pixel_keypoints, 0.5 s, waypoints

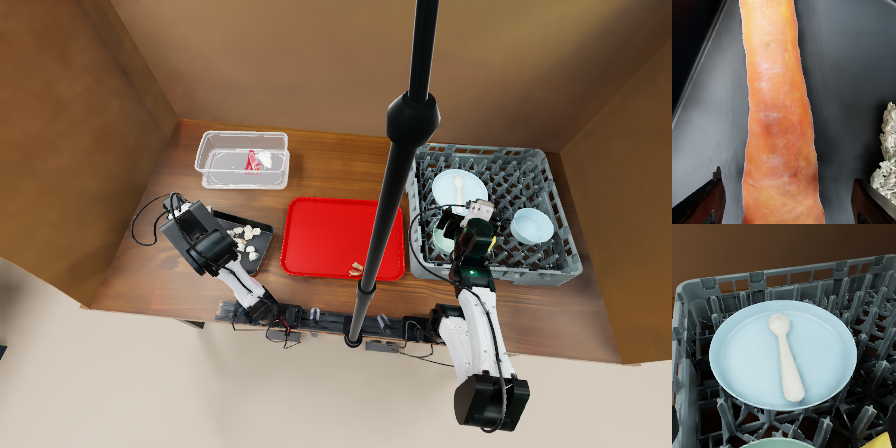R 367 -28 880, 30 -62 72, 94 30 -14, 94. L -418 55 1050, -7 28 96, 98 -18 12, 60. Camera 992, 1 -47 -88

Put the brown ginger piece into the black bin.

R629527500608475501652495499 L360498431388508441358515439
